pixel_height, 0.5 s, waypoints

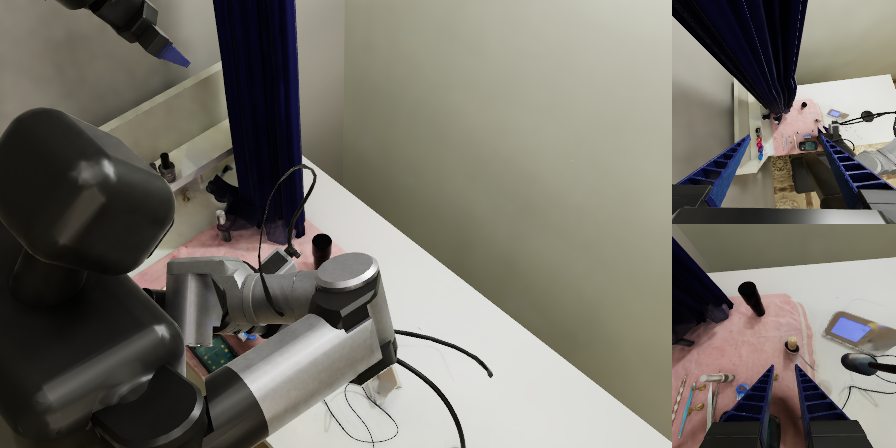R -86 1116 732, 44 75 50, 70 6 -71, 32. L -235 669 885, 47 81 35, 59 0 -81, 103. Camera 1208, 0 77 64, 100 0 0

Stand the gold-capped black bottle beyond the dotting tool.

R298314084507500482501
